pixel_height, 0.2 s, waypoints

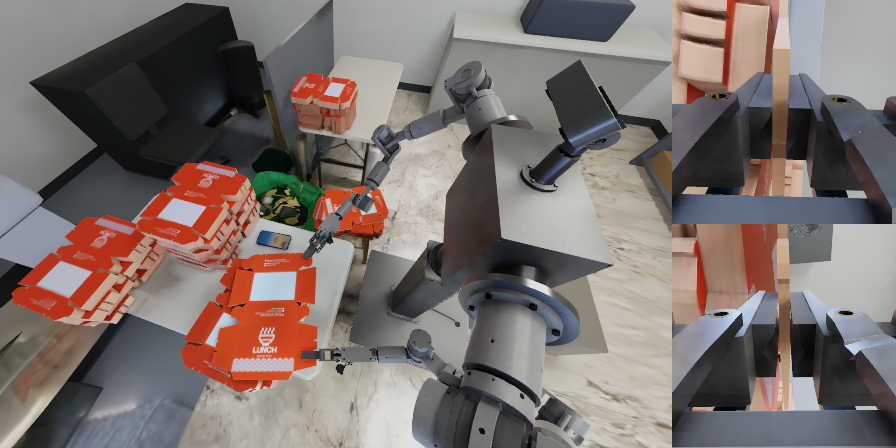R -121 838 370, -57 5 -82, -8 -100 0, 6. L -97 840 27, -100 8 0, -8 -100 -1, 6. Camera 1051, 0 85 53, 100 0 0

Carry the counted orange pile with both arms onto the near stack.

R301259204502494501494 L306358203500495500494
